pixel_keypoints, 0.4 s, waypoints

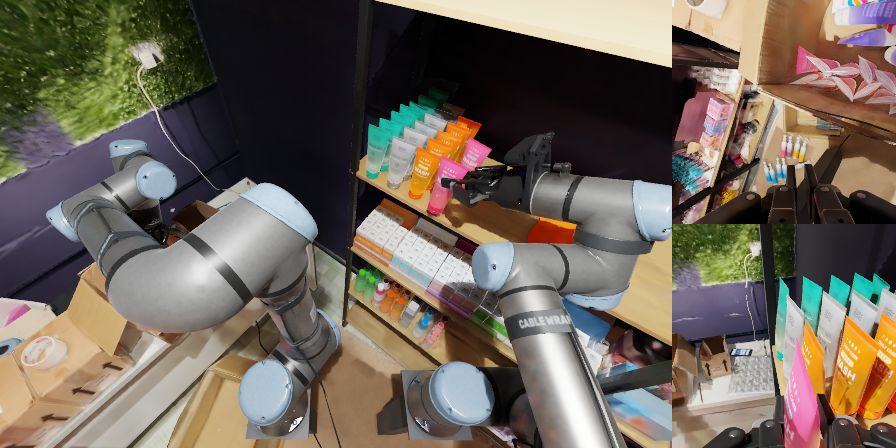R 250 -97 609, -59 -26 77, 76 -51 40, 28. L -513 99 791, -10 89 45, 26 -41 87, 11. Camera 1097, 0 -62 -78

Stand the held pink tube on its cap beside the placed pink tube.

R679425580625413589631409567 L293548593302592582289602575
